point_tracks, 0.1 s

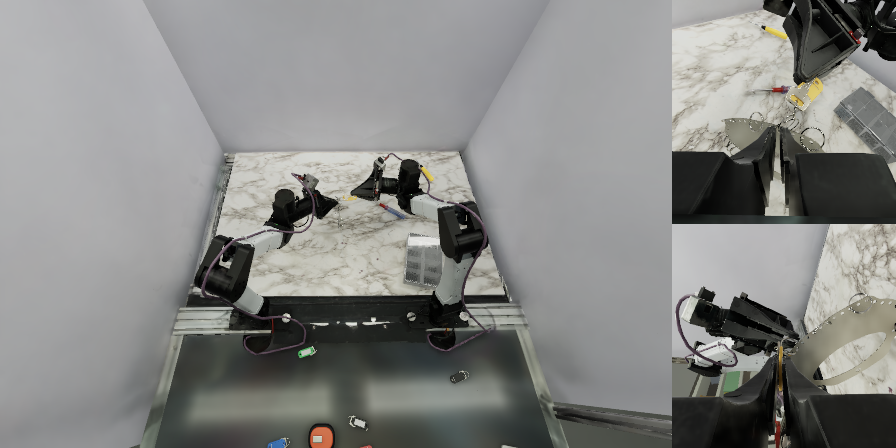R 66 -114 928, -98 -11 13, 9 34 94, 3. L -9 -80 927, 81 -47 35, 56 49 -67, 3. Camera 952, 0 -50 -87
0: (389.3, 194.9, 0.912)
1: (354.7, 190.1, 0.917)
2: (354.8, 193.1, 0.939)
10: (304.2, 216.8, 0.886)
11: (335.2, 202.6, 0.920)
12: (331.6, 199.8, 0.935)

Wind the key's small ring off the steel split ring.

0: (389.2, 195.1, 0.912)
1: (354.6, 190.5, 0.920)
2: (354.7, 193.2, 0.938)
10: (303.4, 216.0, 0.887)
11: (333.7, 200.8, 0.922)
12: (330.4, 198.4, 0.935)
